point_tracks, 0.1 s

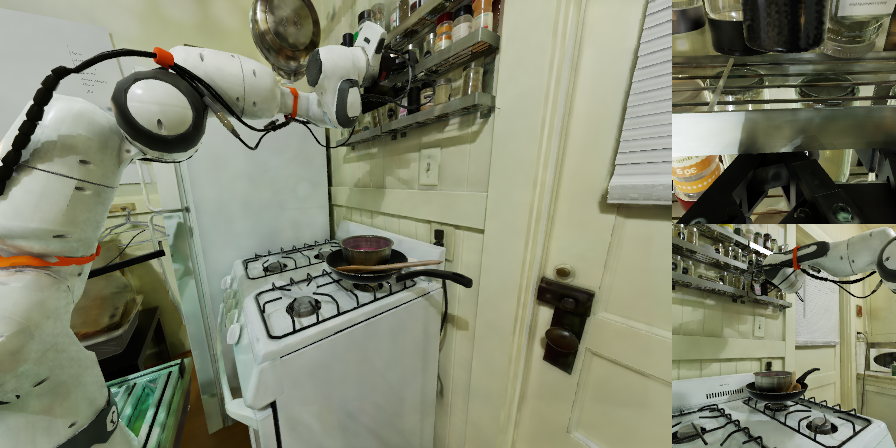R 222 -479 652, 80 -36 47, -55 -15 82, 43. Camera 327, -5 -98 -21
0: (381.3, 67.7, 0.596)
1: (418.0, 62.0, 0.626)
2: (400.7, 71.5, 0.678)

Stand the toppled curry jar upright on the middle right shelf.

0: (382.8, 71.6, 0.591)
1: (413.3, 62.1, 0.631)
2: (406.7, 66.0, 0.651)
